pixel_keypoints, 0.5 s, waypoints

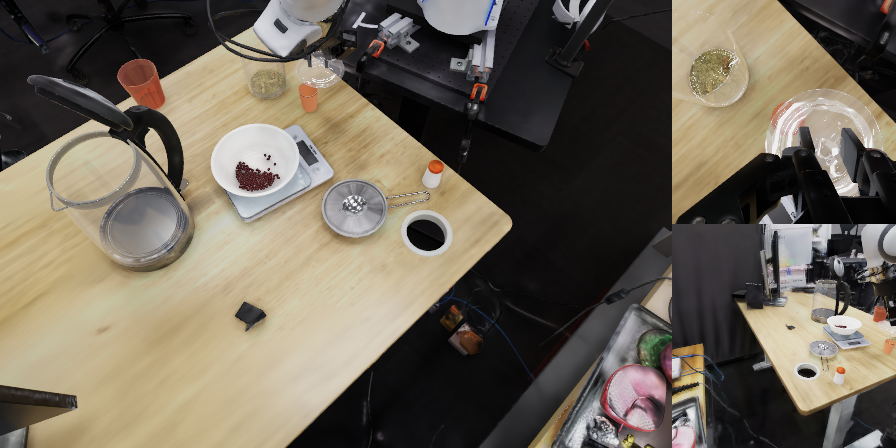R -32 -298 780, 0 4 100, 100 3 0, 27. Camera 715, 0 -45 -89

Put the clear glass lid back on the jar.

R415147528423201524433201524
